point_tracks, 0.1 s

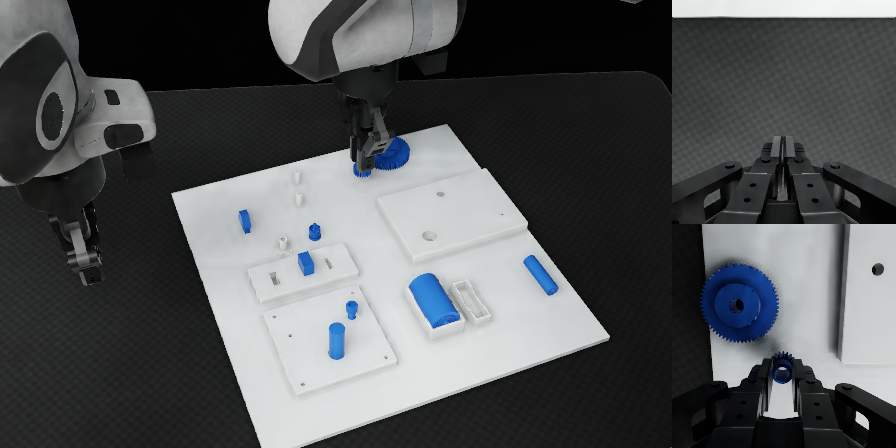R 33 -88 987, 0 70 72, 35 67 -65, 14. L -240 41 782, 0 70 72, 36 67 -65, 1. Camera 700, 0 -70 -72
0: (364.7, 71.1, 0.900)
1: (357.4, 143.9, 0.998)
2: (367.8, 161.2, 0.975)
10: (59.7, 174.3, 0.696)
11: (91.6, 273.4, 0.775)
12: (88.0, 258.1, 0.789)

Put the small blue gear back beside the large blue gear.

0: (374.0, 75.3, 0.901)
1: (366.8, 151.3, 0.993)
2: (373.2, 161.4, 0.980)
10: (59.7, 174.5, 0.696)
11: (91.5, 273.1, 0.775)
12: (88.1, 258.6, 0.788)
